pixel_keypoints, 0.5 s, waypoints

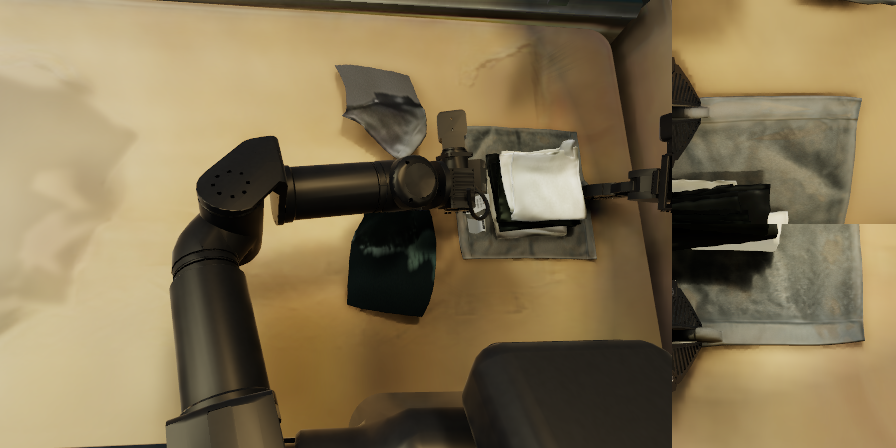R 554 -68 922, -25 2 97, 97 6 25, 9. L 261 -78 889, 26 2 97, 97 -4 -26, 9. Camera 846, 11 -20 -97

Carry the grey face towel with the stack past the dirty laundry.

R801447505746455505753456503 L624436503628446504617447501
